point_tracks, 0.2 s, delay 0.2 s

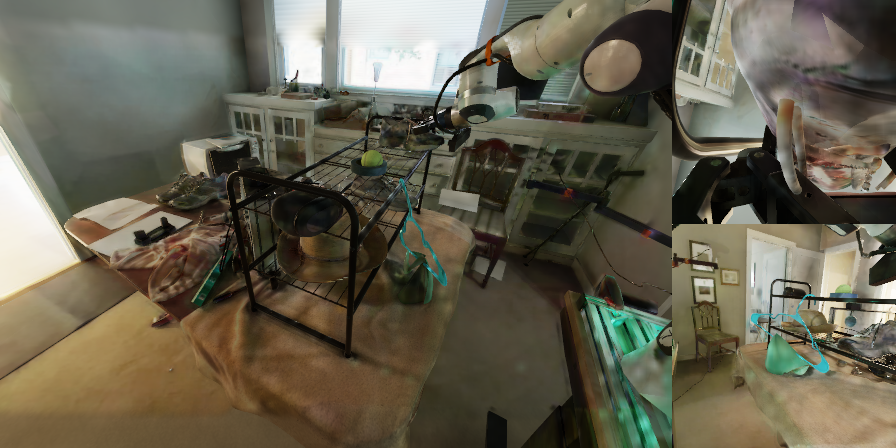R 295 -367 1011, -64 -4 76, -66 53 -53, 69. Camera 591, 2 -85 -52
0: (442.6, 120.4, 0.919)
1: (418.6, 124.6, 1.034)
2: (406.8, 132.5, 0.987)

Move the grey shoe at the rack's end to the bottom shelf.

0: (445.8, 107.1, 0.888)
1: (418.1, 114.6, 0.992)
2: (411.5, 118.7, 0.967)
